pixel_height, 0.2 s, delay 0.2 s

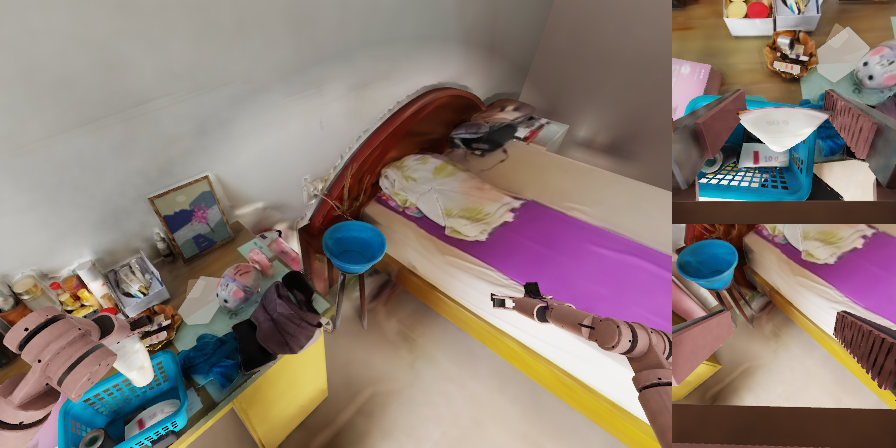R 456 726 521, -1 68 73, 100 0 0, 81. L -459 621 342, -30 86 42, 78 -4 63, 67. Base. Camera 869, -1 66 75, 100 1 0

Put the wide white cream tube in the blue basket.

R508297143 L138364169521509504459 B500500501
